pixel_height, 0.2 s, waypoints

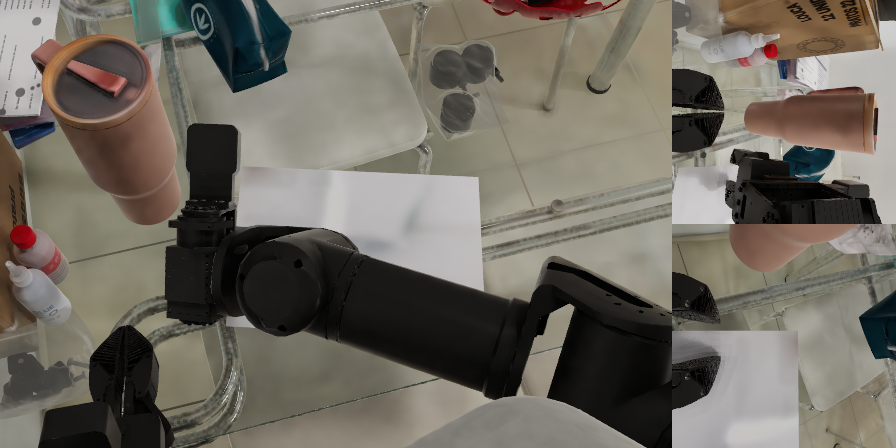R -112 848 379, 2 87 50, 100 0 -4, 34. L -204 738 228, -16 39 91, 98 0 17, 0. Camera 863, 0 90 43, 100 0 0

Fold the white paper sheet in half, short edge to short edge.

R241241012500500501466 L126336125500500500500
